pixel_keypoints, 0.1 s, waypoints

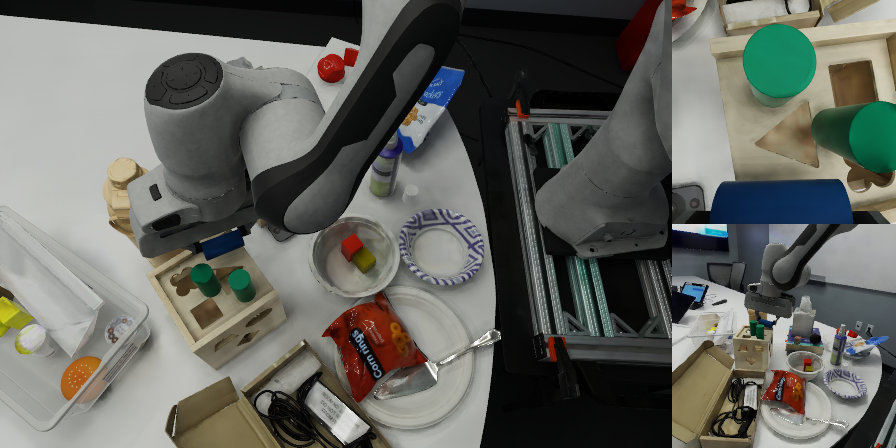R -164 18 653, -10 52 85, -88 35 -32, 57. Camera 777, 1 -45 -89

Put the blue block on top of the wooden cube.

R365453509399510508351537510
